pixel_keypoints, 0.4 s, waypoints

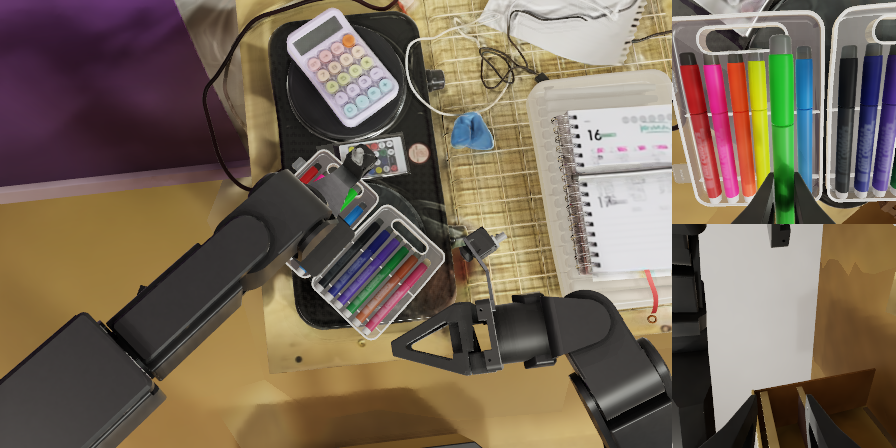R 70 123 677, -96 18 22, 25 18 95, 29. L -29 10 803, 9 12 99, 72 68 -15, 11. Camera 899, 0 -21 -98

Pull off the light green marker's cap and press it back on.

R688659501561683498569684504 L392629400444647408437614410
